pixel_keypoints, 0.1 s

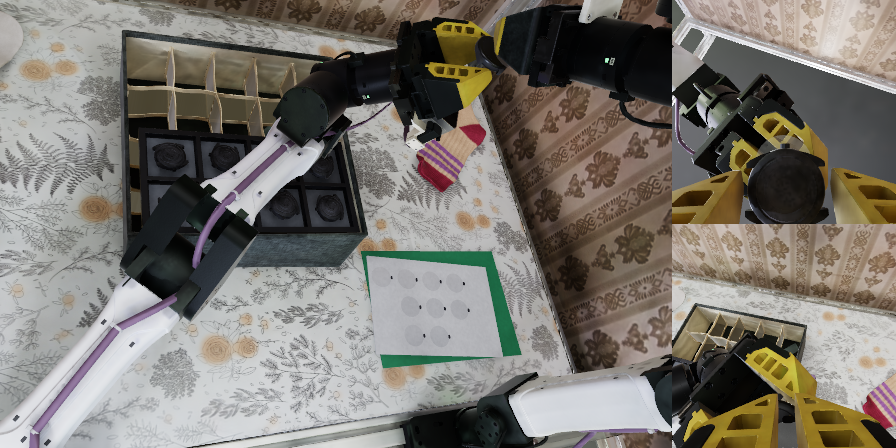R 173 -193 548, -59 -43 69, 81 -24 54, 6. L 152 -171 570, 89 -3 -45, 22 -84 50, 40. Camera 723, 38 -43 -82

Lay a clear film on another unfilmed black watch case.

R776243507657207505670205500 L539283500646236494643280506
